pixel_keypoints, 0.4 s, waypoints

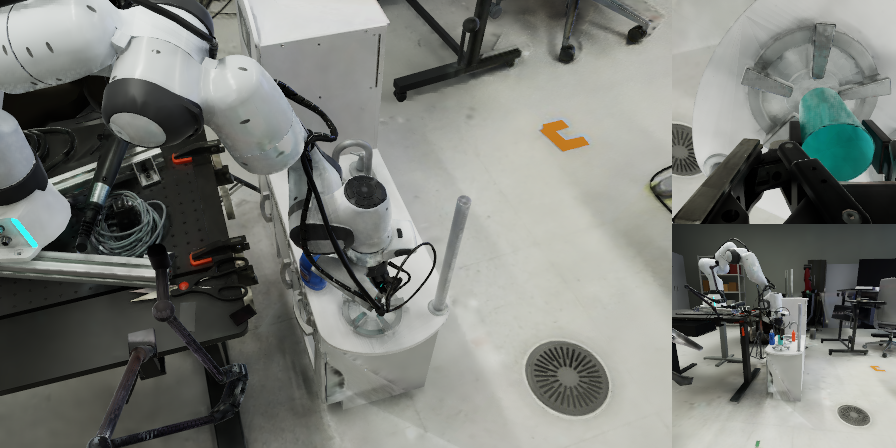R 74 134 1328, 7 55 83, -78 -49 39, 47. Camera 1202, 1 -63 -77

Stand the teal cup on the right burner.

R535559505542605512532595500
